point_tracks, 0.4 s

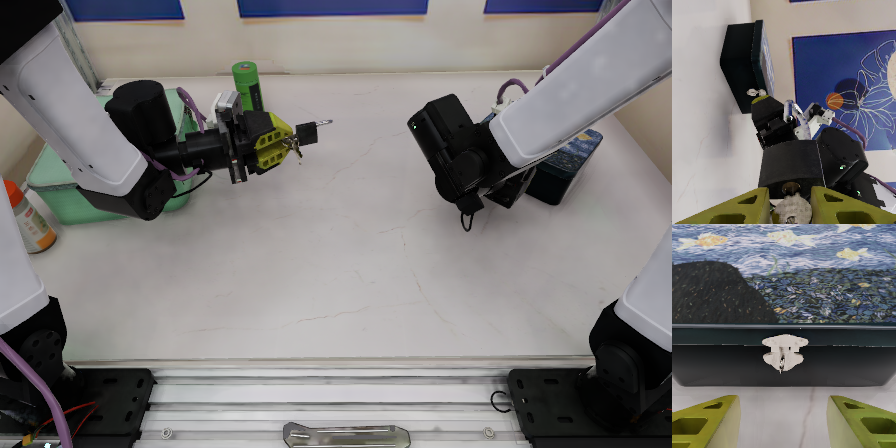R 268 -88 627, 63 -19 75, 73 49 -48, 36. L -73 -126 577, 95 -22 22, 4 -62 -78, 16. Camera 477, -3 -67 -74
0: (478.5, 175.5, 0.537)
1: (489.4, 160.7, 0.641)
2: (522.6, 175.6, 0.614)
10: (201.3, 152.3, 0.550)
11: (285.2, 127.4, 0.563)
12: (286.8, 146.9, 0.591)

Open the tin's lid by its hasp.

0: (476.7, 184.8, 0.555)
1: (490.6, 162.2, 0.654)
2: (523.4, 177.0, 0.626)
10: (201.2, 152.3, 0.550)
11: (285.6, 131.8, 0.569)
12: (286.4, 142.8, 0.585)
